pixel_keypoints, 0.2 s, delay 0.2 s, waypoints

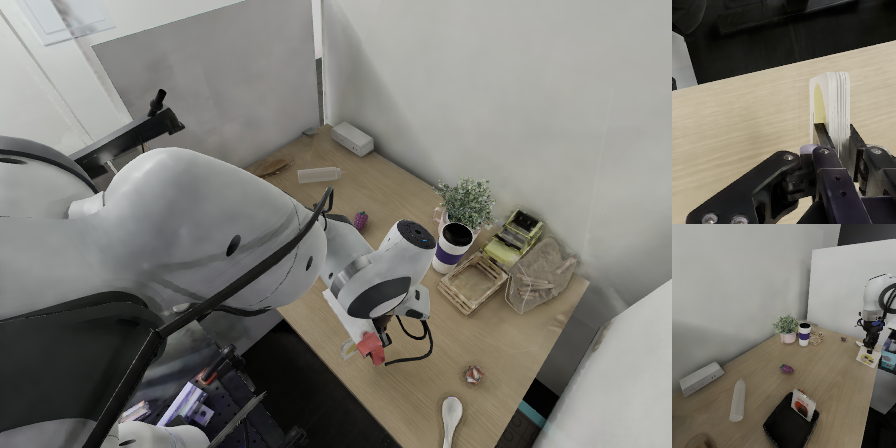R 53 258 725, -22 71 67, -52 -66 53, 14. Camera 868, 0 -62 -78

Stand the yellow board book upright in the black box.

R536620504523667510518656499
